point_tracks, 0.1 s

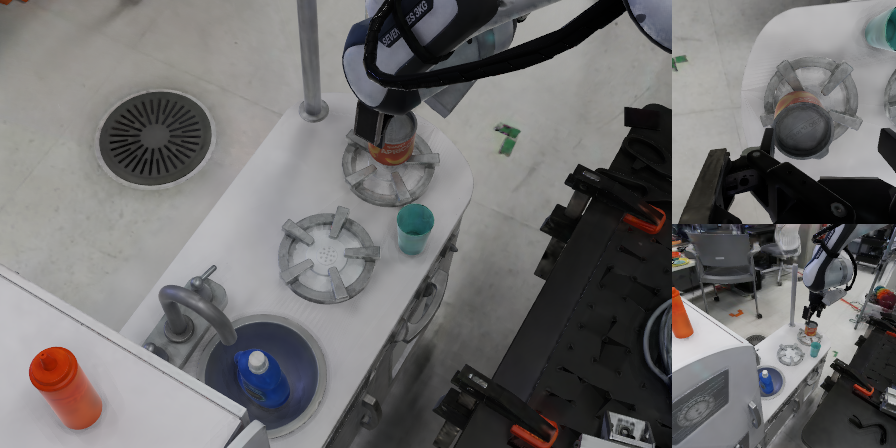R 79 -136 1188, 1 49 87, -57 72 -39, 88. Camera 1103, 0 -47 -88
0: (401.1, 60.8, 1.083)
1: (418.4, 92.4, 1.210)
2: (373.4, 148.5, 1.167)

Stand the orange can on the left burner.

0: (400.6, 50.9, 1.092)
1: (417.4, 82.8, 1.219)
2: (373.4, 138.7, 1.176)
